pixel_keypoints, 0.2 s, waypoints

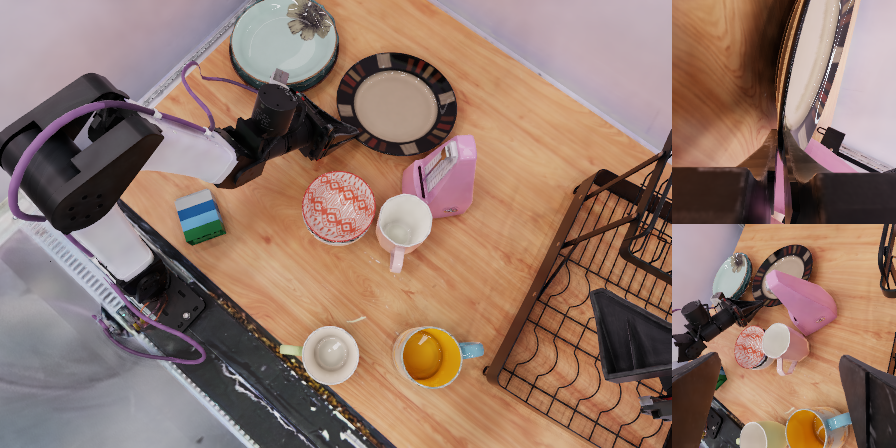R 270 80 397, 0 -85 53, 80 32 51, 86. L 23 -166 786, 67 -39 63, 40 -52 -75, 3. Camera 763, 0 -25 -97

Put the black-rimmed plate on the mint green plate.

R853856500770613499823651499 L458389474514342455511353453
